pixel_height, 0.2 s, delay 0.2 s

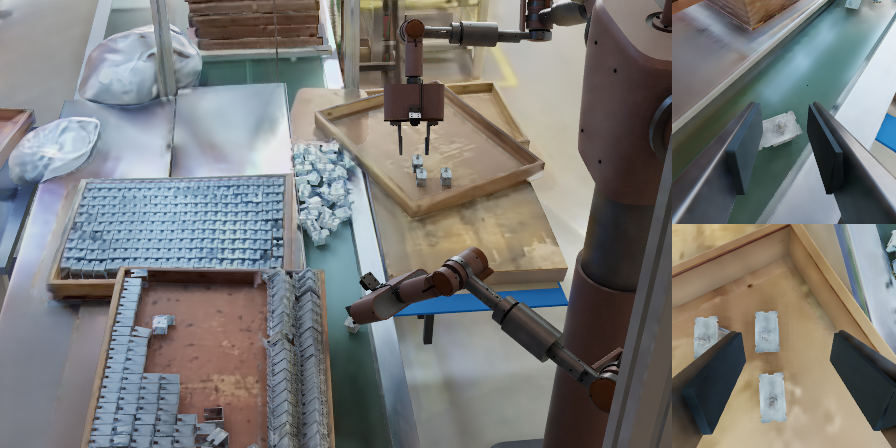R 189 1245 2008, 0 83 -55, -100 1 2, 56. L 45 1269 1459, -50 67 55, 73 -1 68, 30. Camera 1312, 0 59 81, 100 0 0

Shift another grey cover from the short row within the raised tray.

R406166092494511503501 L362285137500478502526
